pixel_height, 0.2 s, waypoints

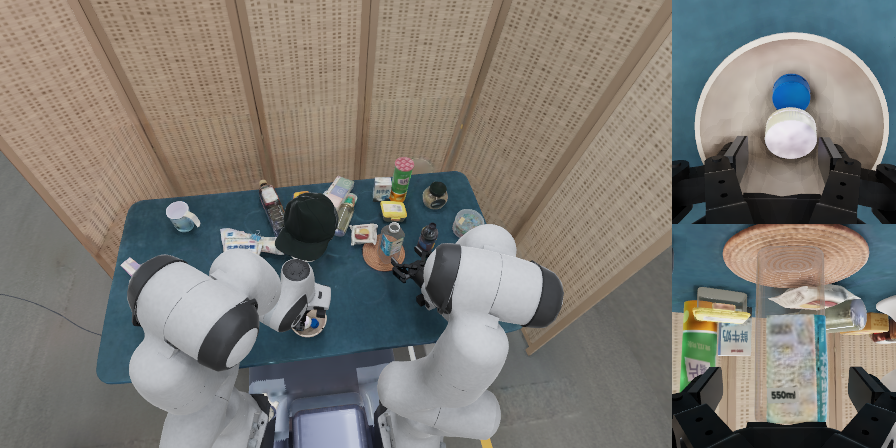R 240 1110 640, -42 33 85, -90 1 -44, 85. L -94 1183 451, -1 100 1, -10 1 -99, 49. Camera 1237, 1 82 57, 100 -1 0

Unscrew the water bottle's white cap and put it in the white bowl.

R406257139486500494499 L303317066499499498499
